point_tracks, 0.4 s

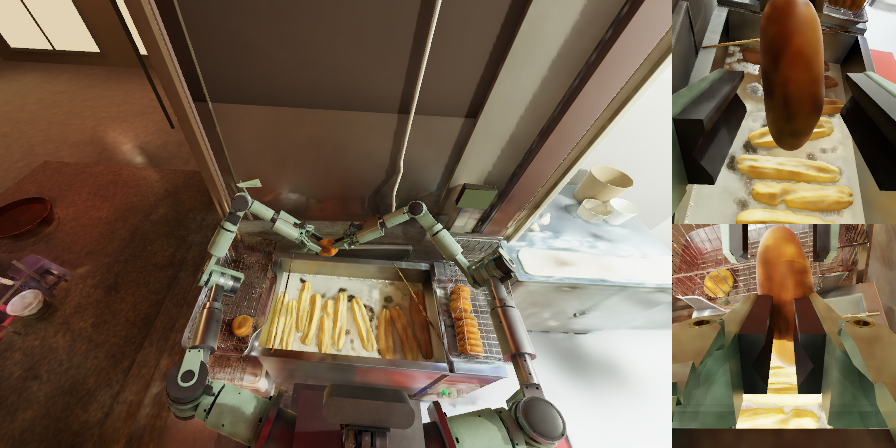R 4 77 1053, -84 39 37, 7 -60 80, 10. L -69 79 1058, 81 50 31, -7 60 -80, 47. Camera 1357, 2 -66 -75
0: (363.4, 231.8, 1.008)
1: (336.6, 245.8, 1.041)
2: (337.2, 240.8, 1.065)
10: (293.1, 229.0, 1.021)
11: (317.9, 249.4, 1.031)
12: (319.9, 238.3, 1.085)

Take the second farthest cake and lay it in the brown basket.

0: (363.4, 231.8, 1.008)
1: (336.7, 245.3, 1.043)
2: (337.1, 241.3, 1.063)
10: (294.8, 229.8, 1.023)
11: (319.4, 250.4, 1.033)
12: (321.4, 239.1, 1.087)
